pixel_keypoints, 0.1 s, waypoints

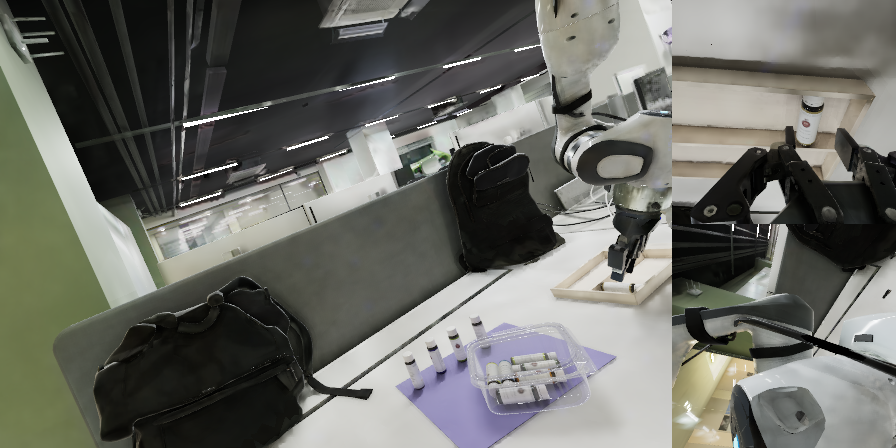R 641 107 743, 16 89 42, -83 35 -43, 40. Camera 431, -37 -93 -5

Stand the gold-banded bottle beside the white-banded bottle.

R799524508794583509781603505
